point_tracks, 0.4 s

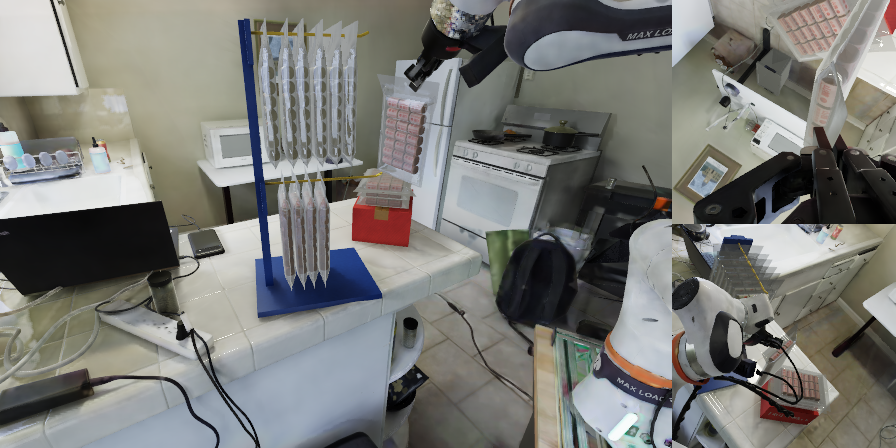R 167 -291 674, -13 21 97, -71 66 -24, 5. Camera 466, 0 -91 -42
0: (442.8, 39.9, 0.558)
1: (420.5, 80.3, 0.677)
2: (412.7, 87.0, 0.671)

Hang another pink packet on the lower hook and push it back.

0: (469.0, 47.3, 0.526)
1: (441.5, 96.0, 0.641)
2: (433.8, 99.7, 0.636)
